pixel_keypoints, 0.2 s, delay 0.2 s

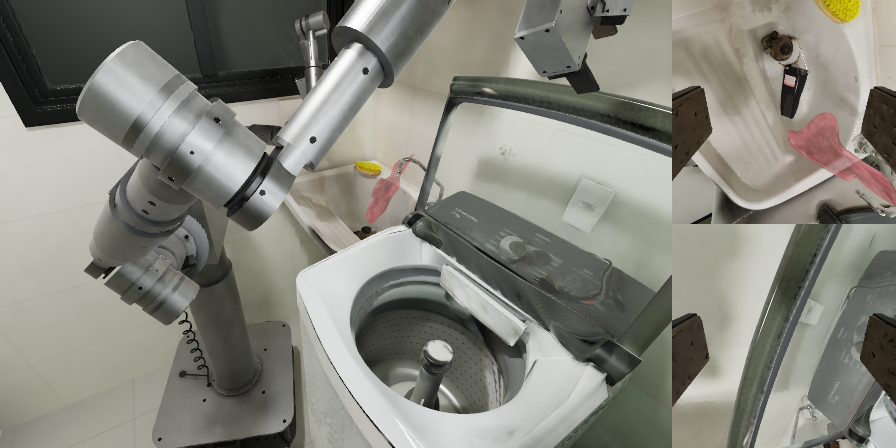R 365 -235 462, 76 30 58, -33 94 -6, 78. L -23 -398 1213, 29 76 59, 95 -32 -6, 78. Camera 645, 0 -83 -56

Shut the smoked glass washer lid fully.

R737171555772217548730304592 L483292500
